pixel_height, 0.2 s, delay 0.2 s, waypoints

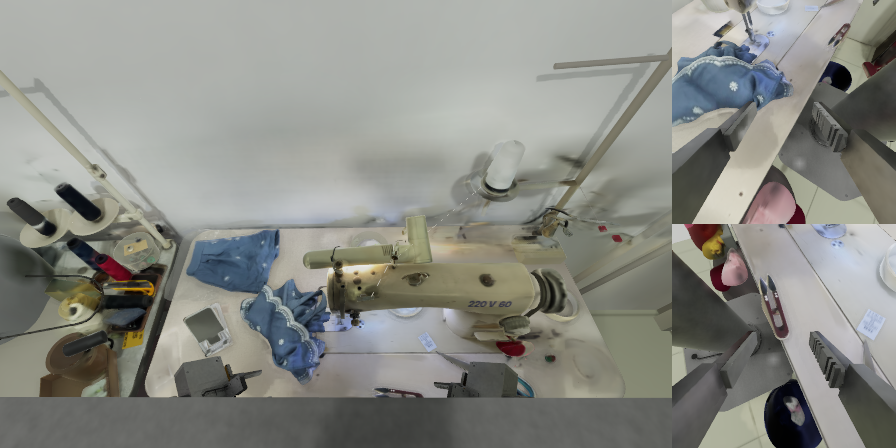R 181 759 110, -59 77 24, 41 2 91, 45. L -183 716 126, 62 71 35, 49 0 -87, 51. Base. Camera 823, -3 80 60, 100 4 0

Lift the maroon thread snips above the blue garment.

R428397047503477503499 L261387108501501501499 B499500500
